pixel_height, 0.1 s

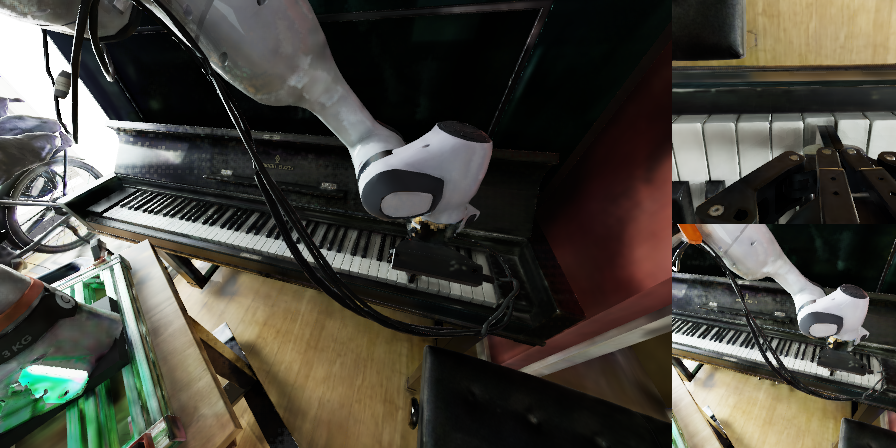R 156 466 277, -1 100 -2, -95 -1 30, 0. Camera 473, -4 71 71, 100 5 0

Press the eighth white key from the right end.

R413278000503499499500
